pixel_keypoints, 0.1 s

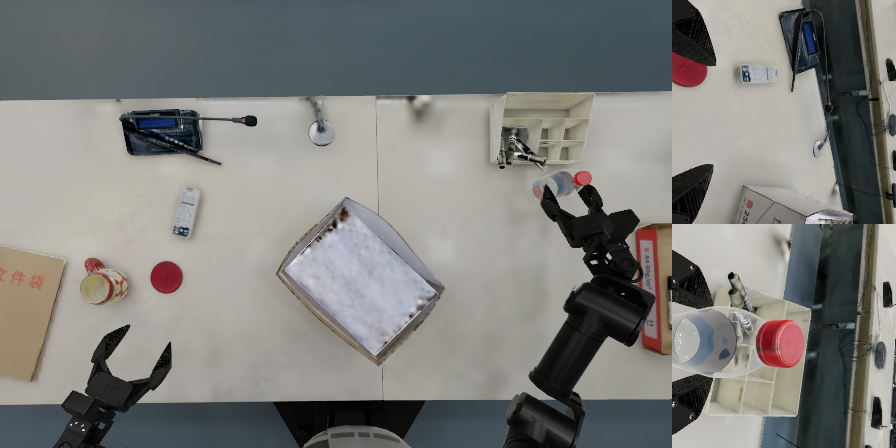R 539 -95 1015, -14 -79 59, 98 -20 -4, 62. L -403 234 924, 32 -74 60, 92 38 -2, 92. Camera 1172, -1 -3 -100

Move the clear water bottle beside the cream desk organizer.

R772513502737455500764451503
